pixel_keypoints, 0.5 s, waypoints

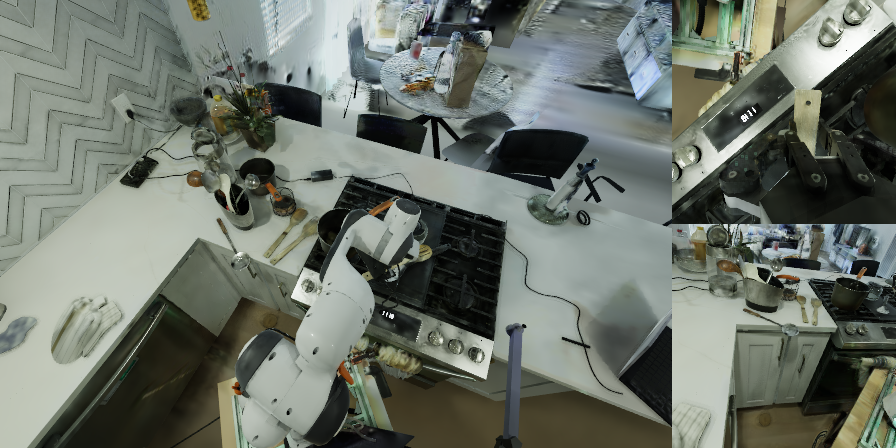R 137 171 1011, -15 64 76, -45 -72 52, 28. Camera 1097, 0 -57 -82

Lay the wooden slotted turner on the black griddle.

R555583557549608563546601548
